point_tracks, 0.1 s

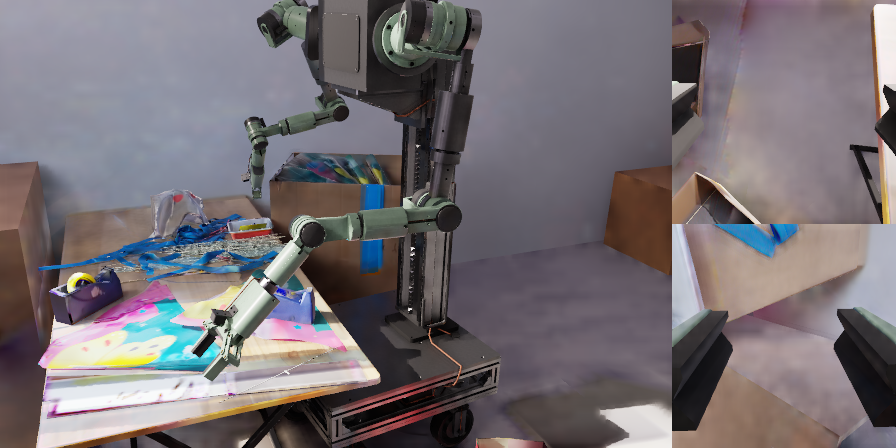R -315 -134 2386, -17 42 89, -16 -90 39, 52. L -260 272 1181, -64 76 -7, -45 -30 84, 75. Base. Camera 869, 0 -94 -34
0: (256.3, 174.2, 2.279)
1: (255.6, 197.6, 2.372)
2: (253.5, 181.3, 2.400)
10: (241.0, 317.8, 1.190)
11: (193.9, 354.5, 1.222)
12: (206.9, 379.1, 1.141)
base: (0.000, 0.000, 0.000)

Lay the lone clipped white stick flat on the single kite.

0: (256.3, 174.2, 2.279)
1: (255.6, 197.7, 2.372)
2: (253.5, 181.2, 2.400)
10: (241.0, 317.7, 1.190)
11: (193.9, 354.5, 1.222)
12: (206.9, 379.0, 1.141)
base: (-0.002, -0.010, -0.007)
